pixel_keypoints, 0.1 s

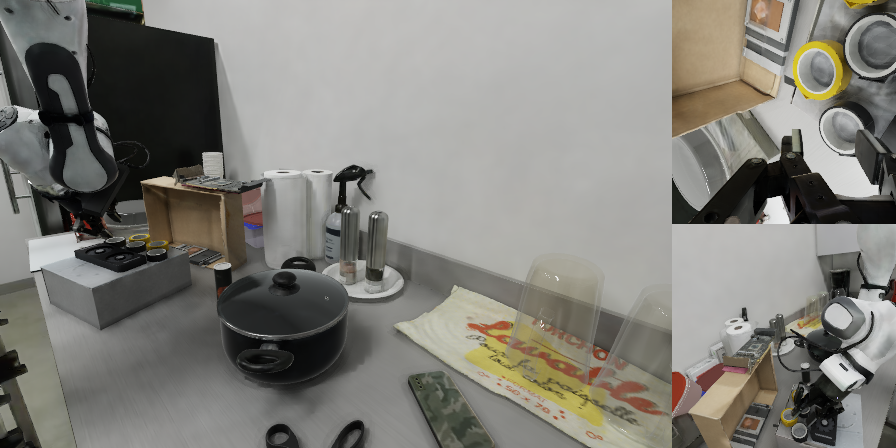R -575 7 854, 2 54 84, -14 83 -53, 40. Camera 441, 3 -95 -30

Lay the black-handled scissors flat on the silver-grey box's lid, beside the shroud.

R249442432295483425279507431
